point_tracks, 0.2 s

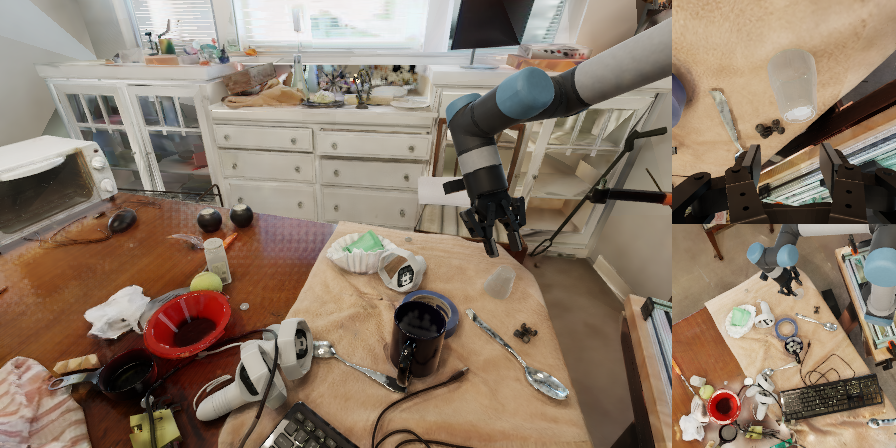R 330 43 642, 24 97 -7, 95 -22 22, 44. Camera 502, -1 -85 -52
0: (486.6, 187.4, 0.651)
1: (489.5, 249.7, 0.635)
2: (516.7, 242.0, 0.649)

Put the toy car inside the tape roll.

0: (492.8, 185.9, 0.635)
1: (493.0, 249.7, 0.624)
2: (522.2, 242.6, 0.634)
